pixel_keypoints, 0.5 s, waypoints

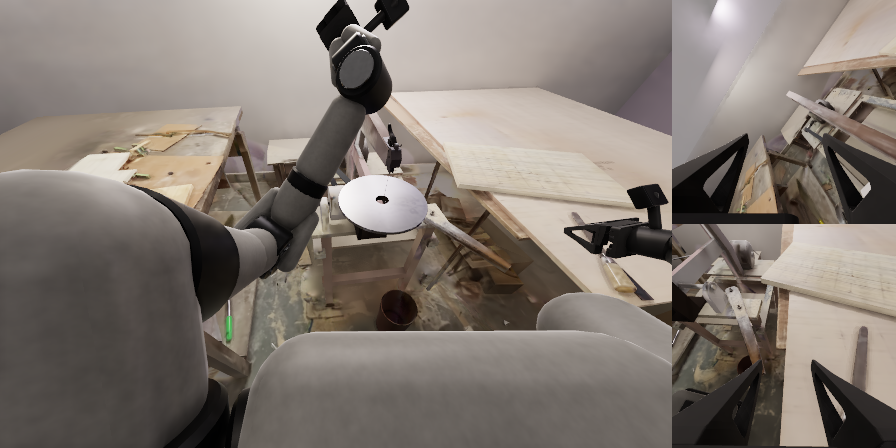R 588 13 518, -17 -21 96, 98 -14 14, 59. L 36 -373 467, 13 -58 80, 61 69 40, 89. Base. Camera 377, 0 -69 -72

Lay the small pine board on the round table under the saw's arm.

R823529499728512499757505501 L512239502531283504500203499 B495525512
